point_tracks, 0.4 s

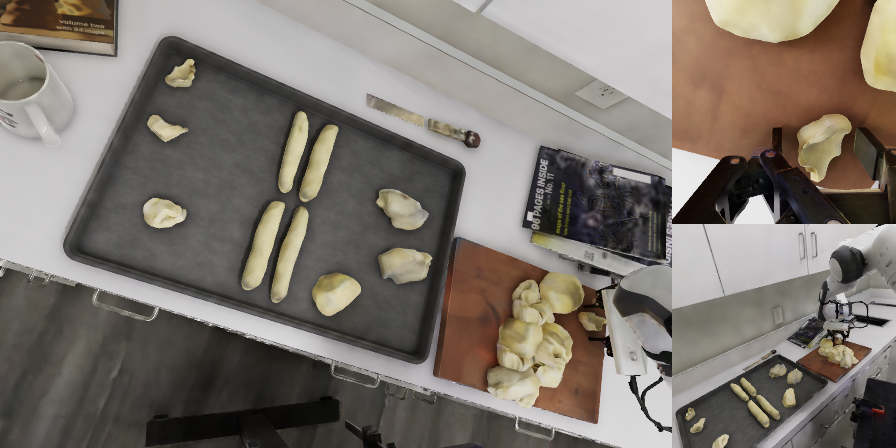R 511 196 869, -18 22 96, -6 -98 21, 58. Camera 724, 32 -20 -93
0: (644.0, 322.3, 0.754)
1: (596.2, 342.6, 0.861)
2: (589.0, 302.6, 0.878)

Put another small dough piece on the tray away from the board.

0: (644.9, 322.3, 0.754)
1: (594.5, 330.8, 0.866)
2: (591.1, 311.6, 0.873)
